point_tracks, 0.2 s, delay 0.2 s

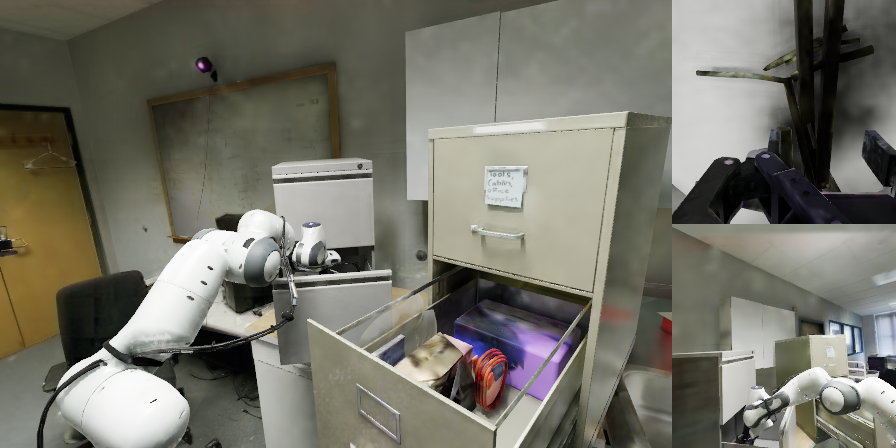R -53 307 1305, 10 89 45, -91 -10 41, 64. Camera 744, -6 -97 -23
0: (319.0, 276.2, 1.251)
1: (332.4, 302.7, 1.288)
2: (313.6, 298.6, 1.322)

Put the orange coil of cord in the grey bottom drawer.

0: (319.4, 275.5, 1.250)
1: (332.9, 301.9, 1.289)
2: (313.5, 297.8, 1.322)
